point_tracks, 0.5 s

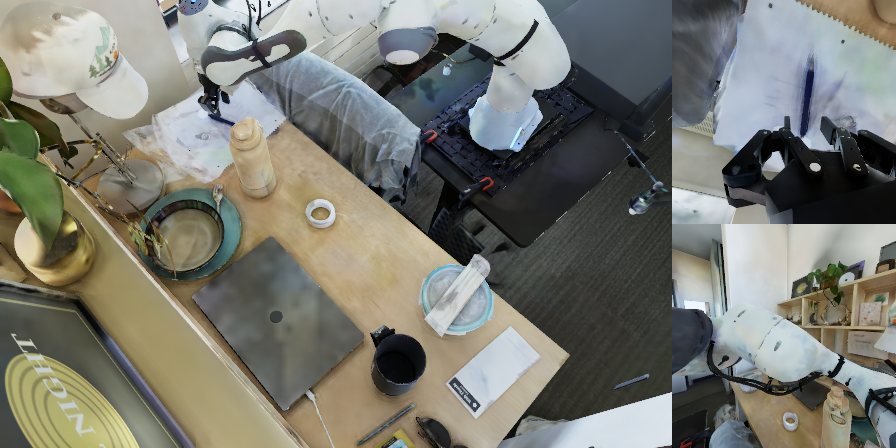R -320 -328 1449, -1 46 89, -41 81 -42, 44. Camera 1219, -1 -45 -89
0: (212.7, 76.1, 1.342)
1: (227.1, 98.6, 1.463)
2: (215.6, 114.8, 1.436)

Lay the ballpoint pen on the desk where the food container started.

0: (210.0, 77.9, 1.342)
1: (226.0, 100.1, 1.462)
2: (214.0, 116.4, 1.436)
